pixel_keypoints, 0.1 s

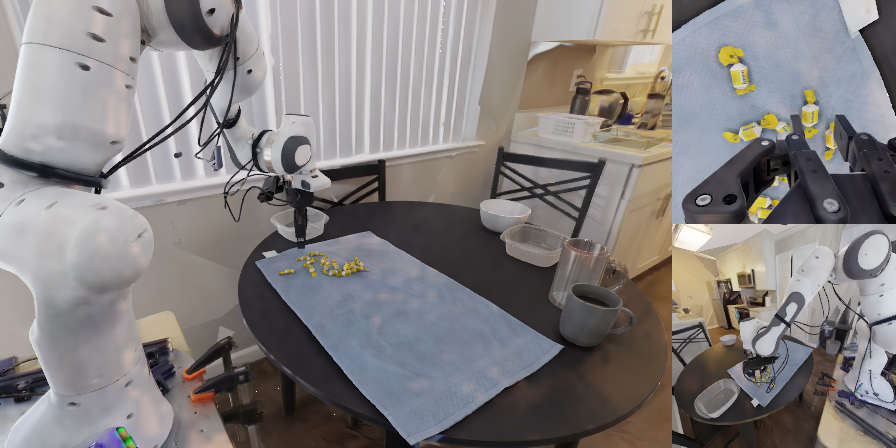R -96 49 1032, -1 92 40, -5 -40 91, 30. Camera 528, 0 -91 -40

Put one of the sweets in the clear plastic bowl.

R465482511466546514467537506
